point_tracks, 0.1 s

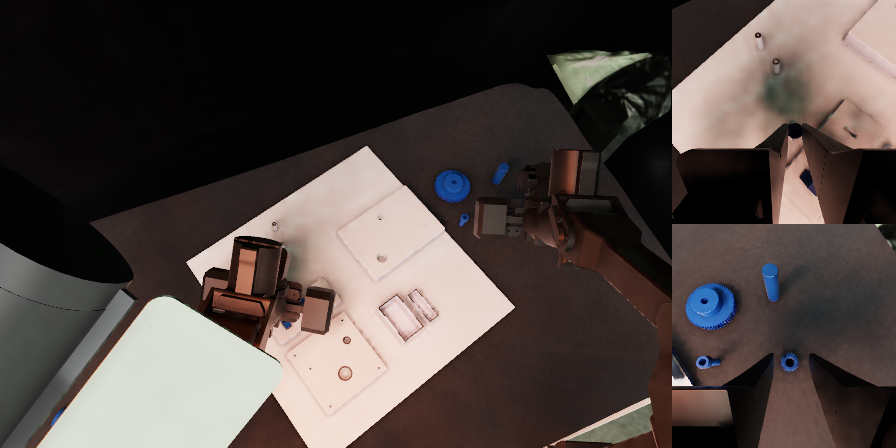R 305 -14 806, 3 -12 99, 100 4 -2, 32. L -89 101 765, 11 -11 99, 98 17 -9, 10. Camera 778, -1 -42 -91
0: (552.2, 225.0, 0.687)
1: (506.5, 215.1, 0.806)
2: (538.3, 216.4, 0.805)
10: (258.3, 311.2, 0.647)
11: (288.5, 290.8, 0.764)
12: (269.7, 287.2, 0.767)

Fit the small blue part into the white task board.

0: (552.2, 224.9, 0.687)
1: (506.3, 215.1, 0.806)
2: (538.1, 216.4, 0.805)
10: (258.7, 312.0, 0.648)
11: (286.9, 291.1, 0.765)
12: (272.4, 288.2, 0.767)
